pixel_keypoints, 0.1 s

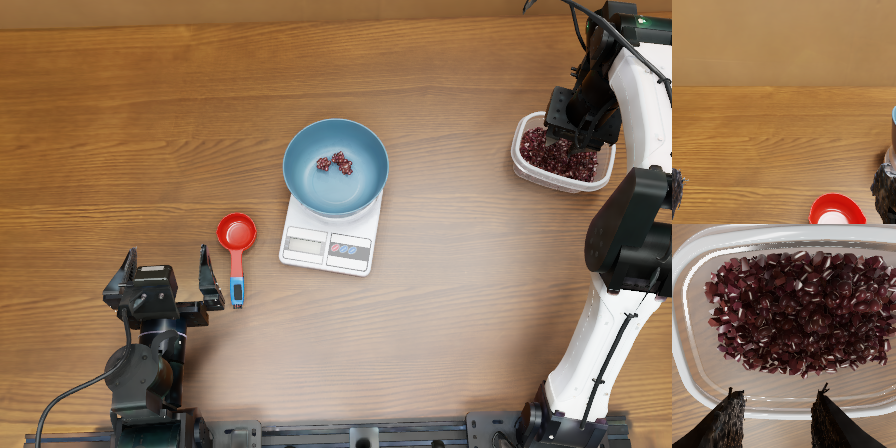R 355 -128 889, 1 34 94, 95 30 -12, 29. L -225 44 758, -5 -90 44, 100 -5 2, 94. Camera 913, -1 -33 -94

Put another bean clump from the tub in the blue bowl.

R746330534700388527733402527 L327680500376545500292552500
